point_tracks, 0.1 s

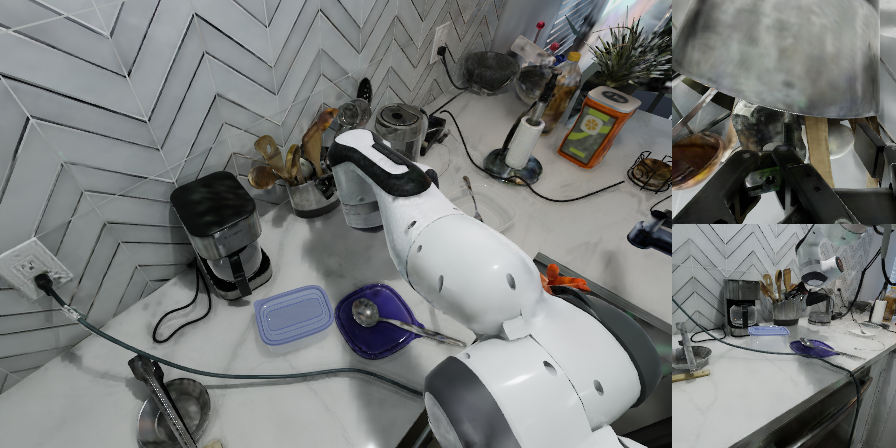R -30 -126 919, -58 -18 80, -67 66 -34, 48. Camera 782, 0 -66 -75
0: (353.3, 178.0, 0.823)
1: (333.0, 166.1, 0.930)
2: (314.7, 182.7, 0.907)

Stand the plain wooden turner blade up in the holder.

0: (352.4, 171.9, 0.820)
1: (331.6, 160.1, 0.926)
2: (313.2, 176.7, 0.902)
